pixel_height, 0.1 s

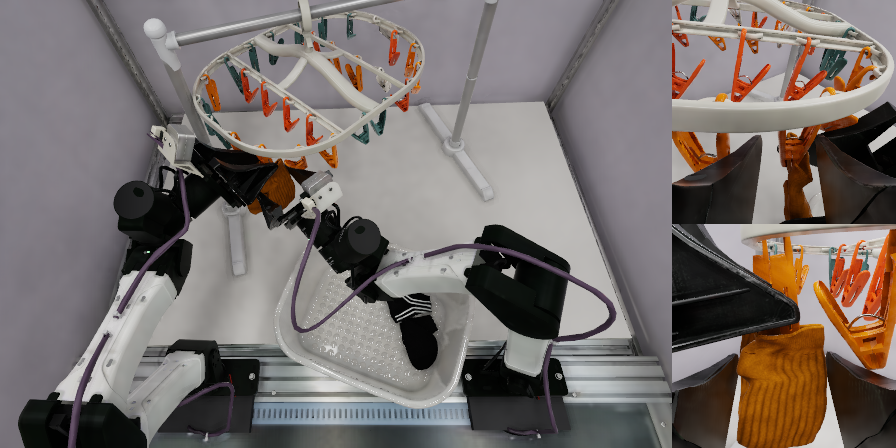R -132 550 402, -62 -40 68, 74 -1 67, 64. L -152 506 414, 73 -19 66, 62 -21 -75, 41. Camera 856, -4 87 49, 100 4 0

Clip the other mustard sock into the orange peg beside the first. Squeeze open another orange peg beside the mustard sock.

R275183301499500498512 L260160350500500500501
